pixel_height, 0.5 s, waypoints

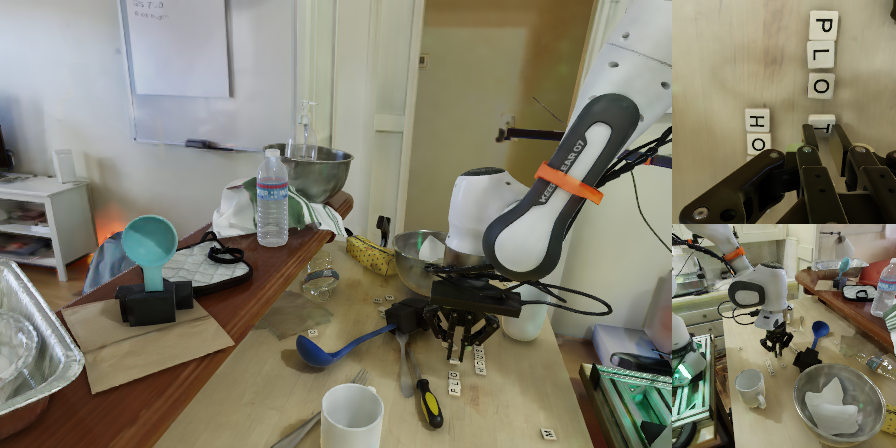R 244 488 664, 1 100 -1, -97 1 26, 17. Camera 514, 1 34 94, 100 -4 0

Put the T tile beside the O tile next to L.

R455357020501500500490
